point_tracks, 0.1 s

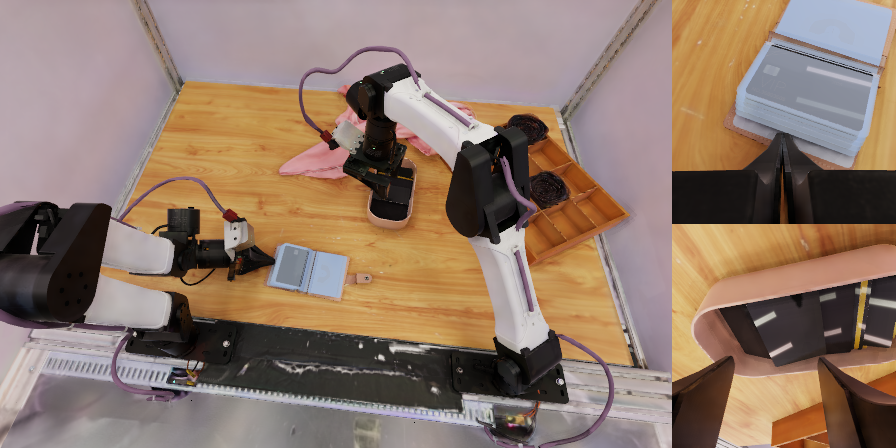R 112 -90 786, -3 51 86, 43 -77 47, 63. L -142 78 757, 93 1 38, 18 86 -48, 0. Camera 714, 0 -50 -86
0: (395.4, 146.5, 0.682)
1: (379.1, 197.6, 0.766)
2: (392.8, 170.8, 0.805)
10: (210.8, 261.7, 0.712)
11: (270.3, 264.4, 0.753)
12: (269.5, 255.9, 0.762)

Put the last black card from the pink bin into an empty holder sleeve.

0: (397.1, 145.3, 0.689)
1: (382.1, 196.8, 0.772)
2: (392.1, 168.9, 0.813)
10: (209.9, 264.5, 0.714)
11: (268.9, 267.5, 0.758)
12: (267.9, 259.2, 0.768)
